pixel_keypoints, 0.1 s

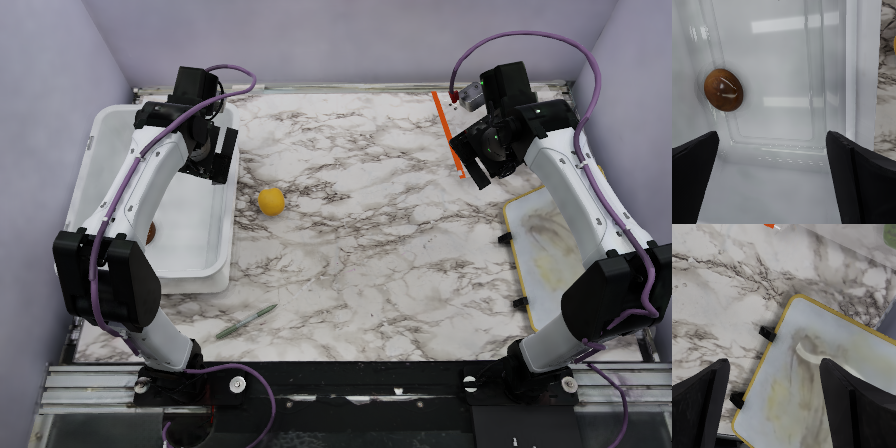R 291 -104 907, 4 0 100, 83 -56 -4, 69. L -272 -101 941, -22 2 98, 95 22 21, 82. Camera 970, -2 -50 -87

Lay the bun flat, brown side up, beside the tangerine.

R688422478639424482693404476 L316403491356449483308403503
